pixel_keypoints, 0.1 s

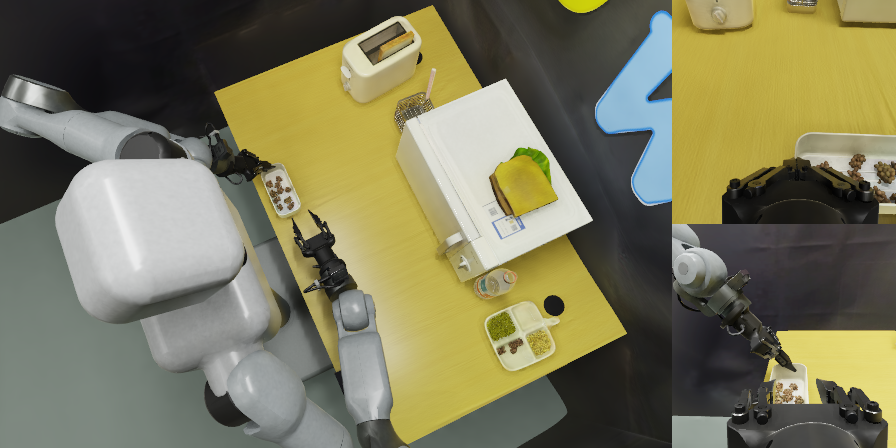R -91 -19 1243, -45 -72 53, 88 -46 13, 48. L -189 -172 1405, 63 -5 77, 41 87 -28, 1. Camera 1361, 0 -25 -97

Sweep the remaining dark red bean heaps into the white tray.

R488545490456503492482484493 L408413507439418507438413506
